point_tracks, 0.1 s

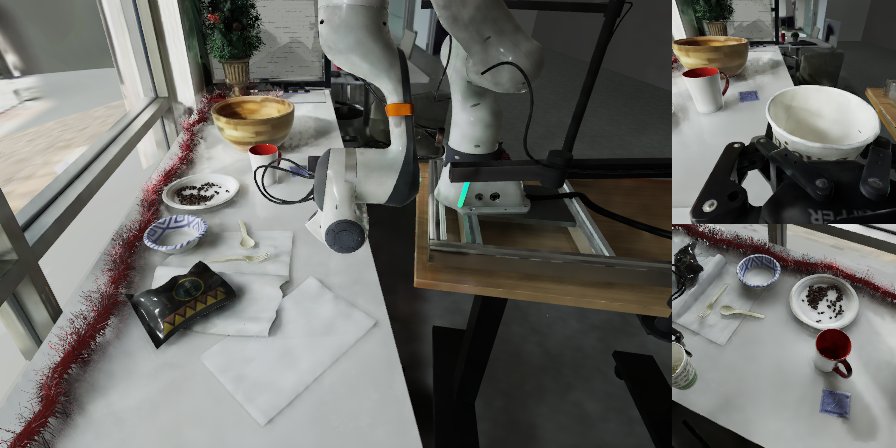R 19 -98 989, 1 -35 94, 100 0 -1, 81. Camera 596, 0 -83 -55
0: (344.6, 198.3, 0.877)
1: (323.4, 184.0, 0.989)
2: (364.4, 184.1, 0.989)

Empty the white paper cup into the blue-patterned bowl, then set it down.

0: (343.4, 198.7, 0.877)
1: (322.6, 184.3, 0.990)
2: (363.6, 184.5, 0.989)
